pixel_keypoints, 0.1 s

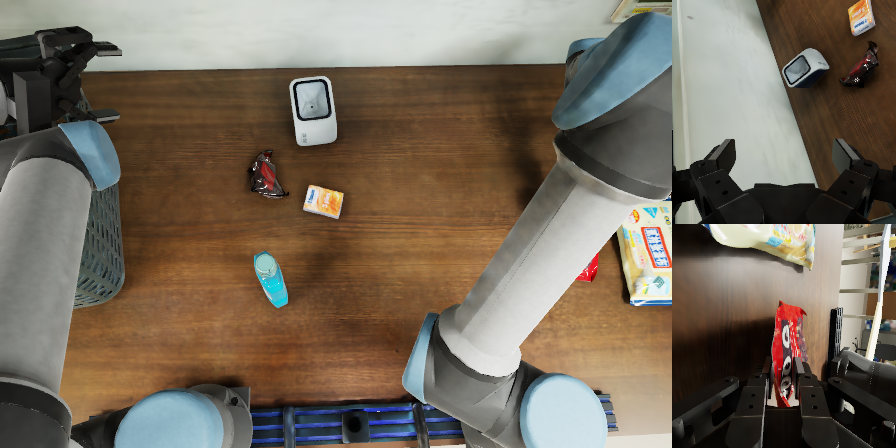R 453 -30 911, -2 98 20, 2 20 -98, 17. L -314 -199 672, 55 -31 78, -27 82 51, 85. Camera 894, 2 -37 -93

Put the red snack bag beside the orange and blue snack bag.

R755387502745480491751483509 L190302500278344502280233498
